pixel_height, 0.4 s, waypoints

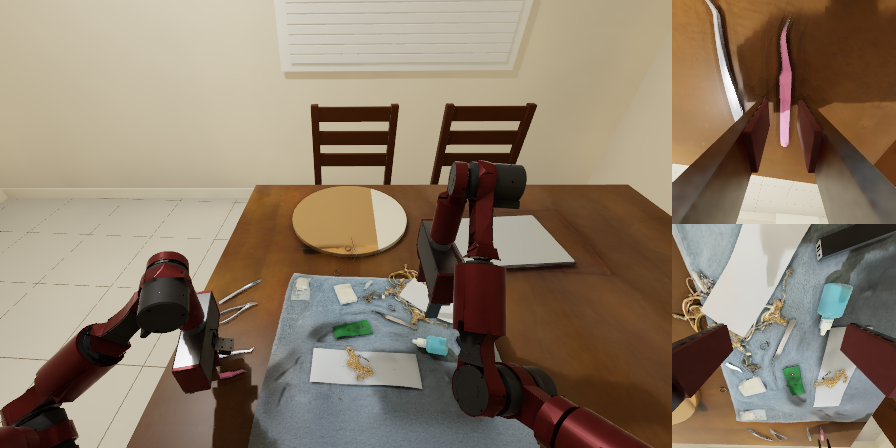R 193 550 456, -1 100 1, -3 1 -100, 92. L -256 631 333, 0 100 -1, 18 -1 -98, 23. Base. Camera 662, -1 61 79, 100 1 0

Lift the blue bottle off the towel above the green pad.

R427294112500500500501 L211365049501501500535 B500500500
